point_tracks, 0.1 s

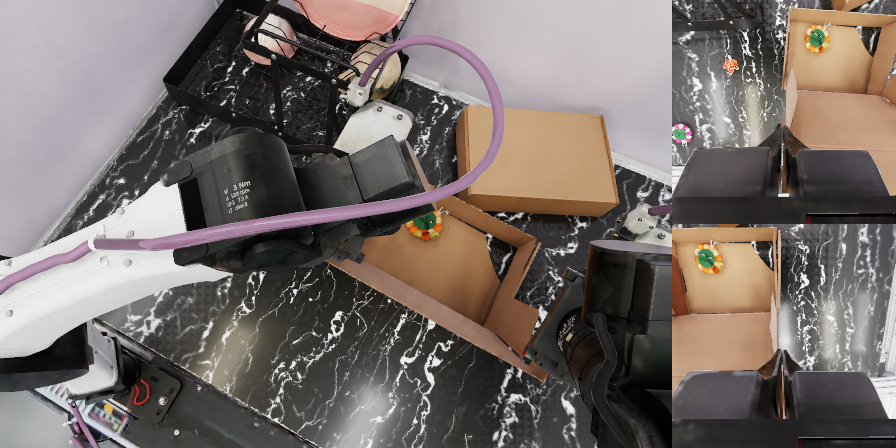R 236 119 469, 31 -12 95, 86 46 -22, 1. L 9 0 511, 25 -19 95, 90 41 -15, 1. Camera 750, -1 -35 -94
0: (577.3, 385.3, 0.356)
1: (543.4, 328.6, 0.471)
2: (561.8, 338.5, 0.467)
10: (314.1, 248.5, 0.397)
11: (351.9, 227.3, 0.509)
12: (336.1, 220.1, 0.512)

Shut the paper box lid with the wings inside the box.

0: (588.5, 364.3, 0.361)
1: (546.9, 314.7, 0.478)
2: (564.5, 323.3, 0.474)
10: (324.7, 231.1, 0.406)
11: (359.5, 221.3, 0.519)
12: (345.0, 213.9, 0.523)
